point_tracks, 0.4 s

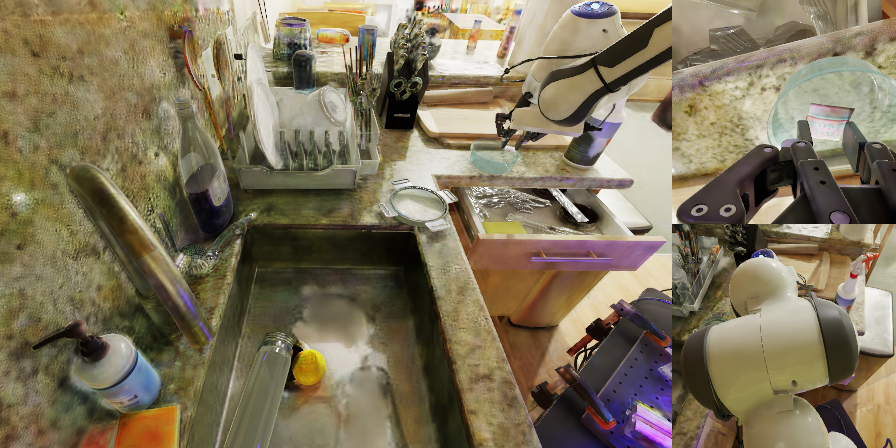R 461 -210 855, 7 45 89, -96 -20 18, 30. Camera 665, 3 -73 -68
0: (532.5, 109.4, 0.748)
1: (521.3, 145.7, 0.851)
2: (501.2, 142.7, 0.860)

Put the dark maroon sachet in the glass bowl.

0: (515.1, 118.0, 0.798)
1: (500.6, 150.9, 0.902)
2: (493.1, 149.8, 0.906)
